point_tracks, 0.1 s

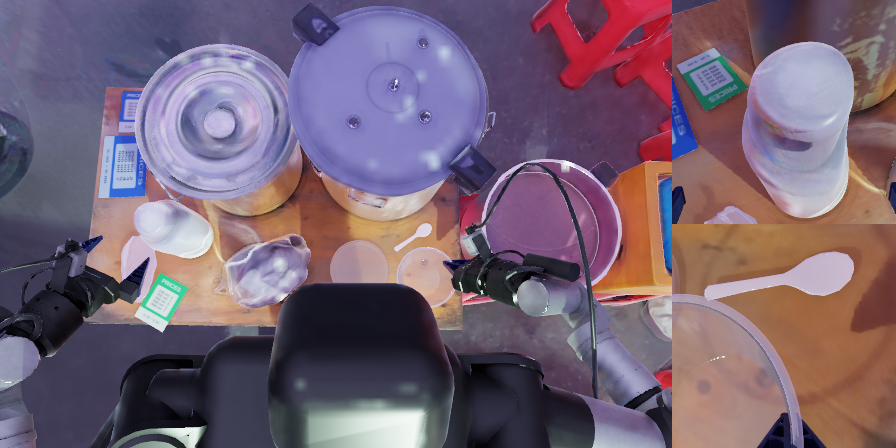R 261 92 1100, -52 -20 83, 80 -44 40, 3. L -416 51 910, 33 -62 71, 91 40 -7, 103. Camera 1151, 0 -18 -98
0: (486.9, 278.0, 1.001)
1: (443.2, 265.2, 1.096)
2: (450.1, 260.6, 1.105)
10: (78.0, 294.9, 0.824)
11: (150.5, 263.0, 0.906)
12: (94.6, 237.4, 0.914)

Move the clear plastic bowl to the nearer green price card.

0: (487.0, 278.0, 1.001)
1: (443.7, 264.8, 1.096)
2: (449.7, 260.8, 1.104)
